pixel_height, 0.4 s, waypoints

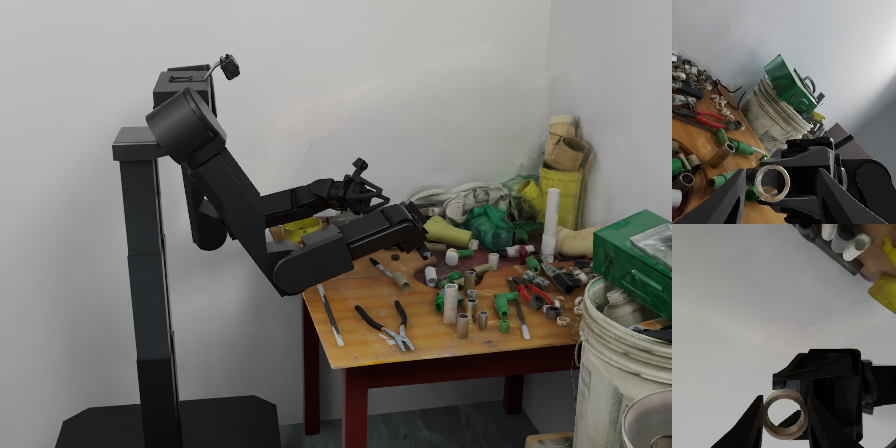R 143 628 1801, -13 2 99, -79 61 -11, 26. L 112 600 1847, 85 -13 -51, -45 -71 -55, 43. Camera 797, 0 34 94, 100 0 0

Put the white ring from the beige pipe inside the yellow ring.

R392211172510502506498 L382196196500500500501
